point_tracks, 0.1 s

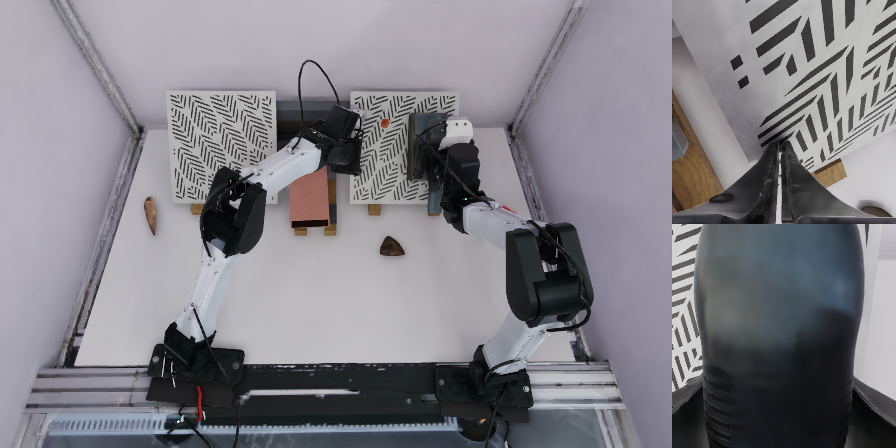R 240 -166 989, -6 -70 71, 100 -5 4, 66. L 56 -144 1066, 44 -6 90, 89 14 -42, 0. Camera 928, 0 -52 -86
0: (447.2, 187.1, 0.904)
1: (417.2, 156.4, 0.988)
2: (452.1, 155.0, 0.991)
10: (337.5, 166.0, 0.958)
11: (360.8, 169.4, 1.062)
12: (353.8, 168.8, 1.071)

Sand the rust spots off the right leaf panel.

0: (449.1, 180.1, 0.869)
1: (427.4, 145.1, 0.947)
2: (446.4, 144.8, 0.949)
10: (336.1, 172.3, 0.977)
11: (356.8, 177.4, 1.084)
12: (349.8, 176.7, 1.092)
